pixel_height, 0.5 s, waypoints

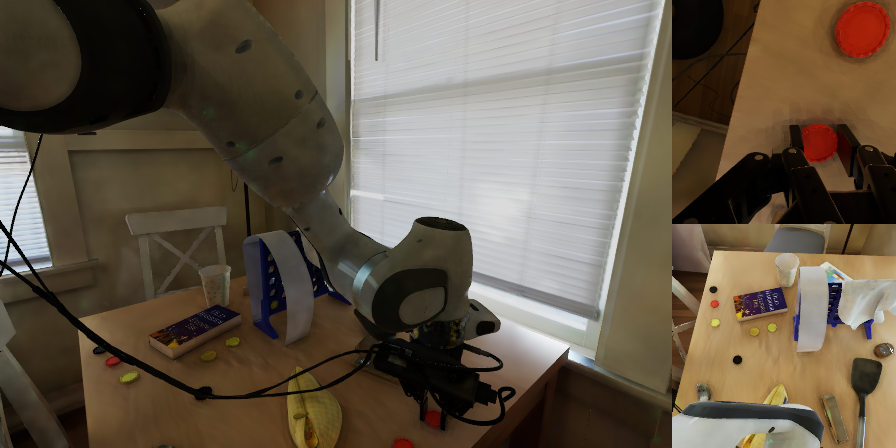R 161 445 477, 5 100 8, -84 0 55, 31. Camera 461, 0 23 97, 100 1 0

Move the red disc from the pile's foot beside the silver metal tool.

R435417015500500499469
